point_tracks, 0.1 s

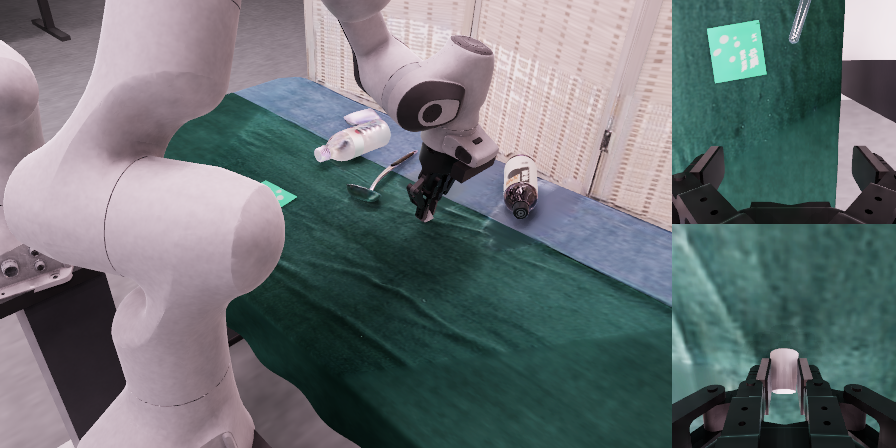R 171 -30 1085, -11 74 67, -73 39 -56, 17. L -265 -307 1012, -1 83 55, -74 37 -56, 85. Camera 639, 0 -82 -57
0: (440.9, 156.7, 1.005)
1: (432.6, 204.7, 1.095)
2: (420.0, 212.2, 1.074)
10: (175.9, -22.1, 0.945)
11: (158.8, 56.7, 0.982)
12: (211.5, 44.9, 1.041)

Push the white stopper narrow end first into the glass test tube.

0: (426.9, 151.2, 1.026)
1: (428.7, 207.4, 1.093)
2: (421.9, 211.3, 1.082)
